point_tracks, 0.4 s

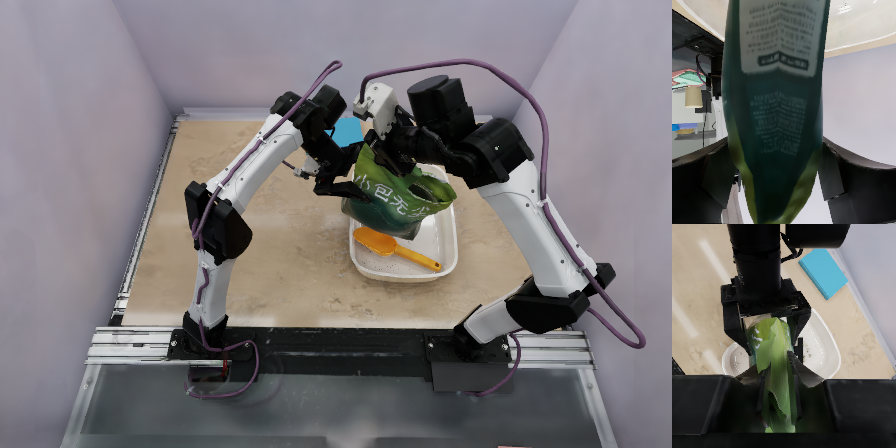R 83 -129 695, -56 -20 80, 54 -82 18, 14. L 75 -86 810, 61 54 58, 37 -84 40, 73. Camera 929, 0 -49 -87
0: (428.8, 159.1, 0.599)
1: (375.4, 162.6, 0.692)
2: (385.0, 148.2, 0.698)
10: (337.0, 148.6, 0.741)
11: (377.0, 168.3, 0.829)
12: (362.8, 202.1, 0.792)

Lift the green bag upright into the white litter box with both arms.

0: (438.0, 150.3, 0.598)
1: (383.1, 145.7, 0.687)
2: (388.7, 137.0, 0.689)
10: (346.5, 140.5, 0.752)
11: (386.7, 163.9, 0.825)
12: (379.9, 183.4, 0.806)
